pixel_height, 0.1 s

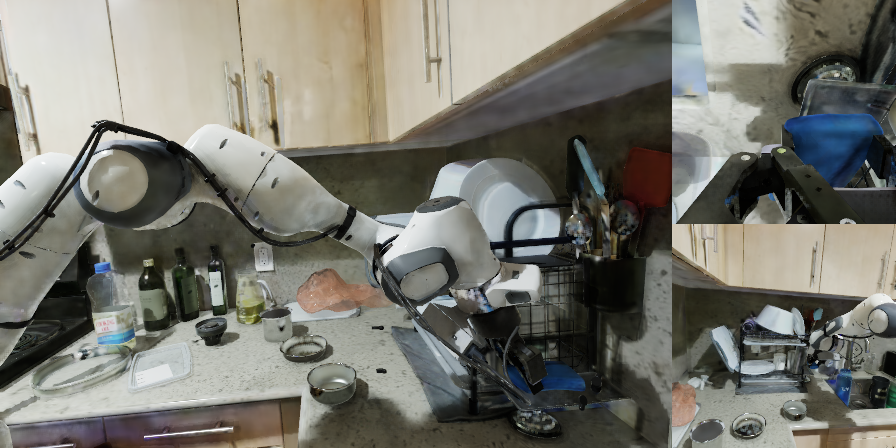R 294 347 567, 42 90 13, -17 -6 98, 54. Camera 467, -1 11 99, 100 7 0

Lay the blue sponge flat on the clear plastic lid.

R498371135498500504460
